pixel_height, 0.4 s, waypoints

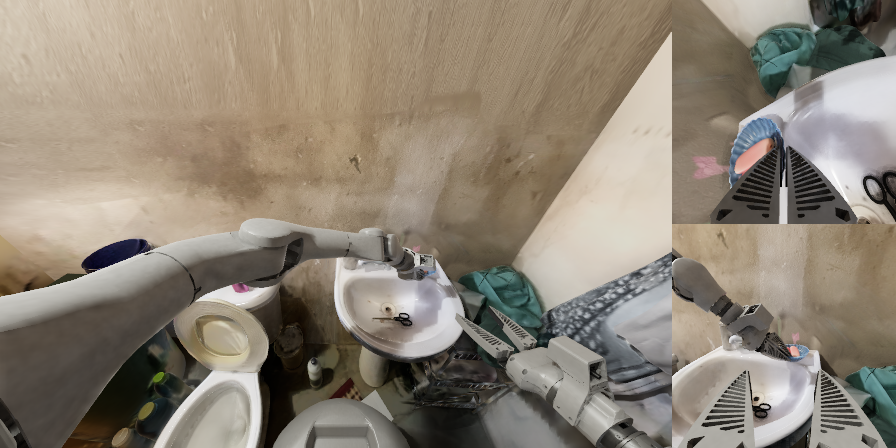R 381 484 292, -19 26 95, 98 0 20, 93. L 347 587 526, 63 71 32, -18 53 -83, 6. Base. Camera 619, 0 54 84, 100 0 0

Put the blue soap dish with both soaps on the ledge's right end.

R476315135501499500501 L421275032500499500518 B499500500
